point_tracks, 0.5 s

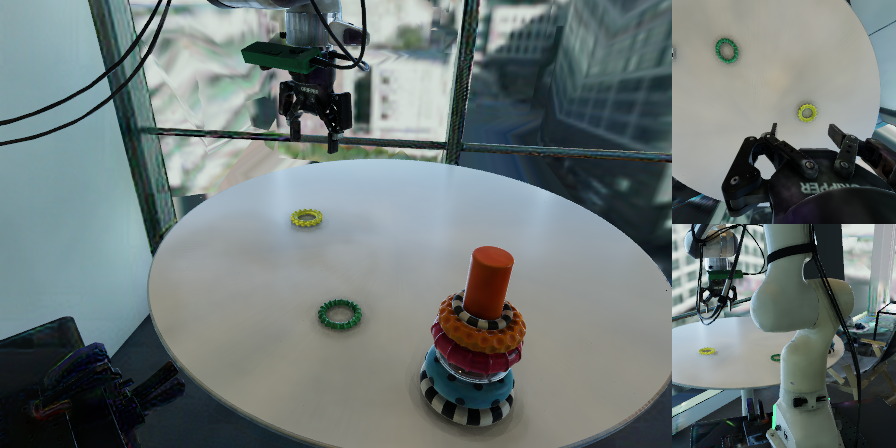R -40 -138 759, -3 88 48, -76 -33 56, 88. Camera 417, 0 -88 -47
0: (314.0, 77.5, 0.702)
1: (336.3, 154.5, 0.729)
2: (292.6, 140.6, 0.790)

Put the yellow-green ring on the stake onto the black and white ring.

0: (306.3, 104.1, 0.777)
1: (327.9, 172.7, 0.802)
2: (289.5, 159.7, 0.865)
